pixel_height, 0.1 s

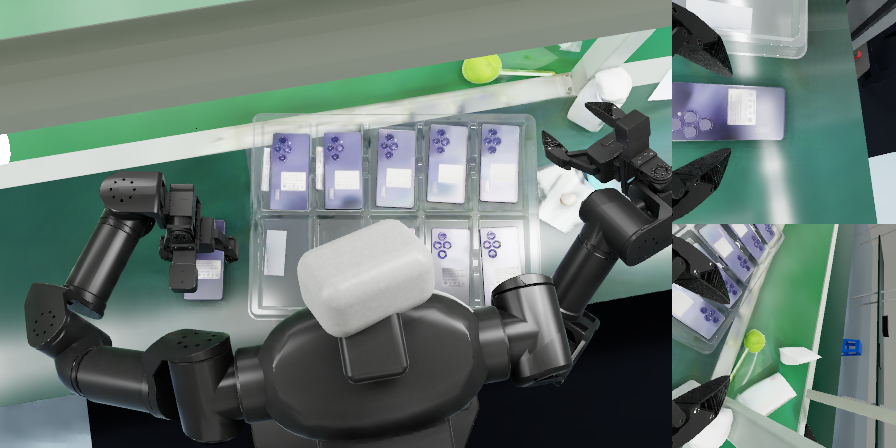R 413 1478 444, -45 58 68, 84 2 54, 92. L -266 1677 198, 0 97 -26, -100 1 1, 92. Camera 1700, 0 99 16, 100 0 0

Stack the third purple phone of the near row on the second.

L202262038500500501500
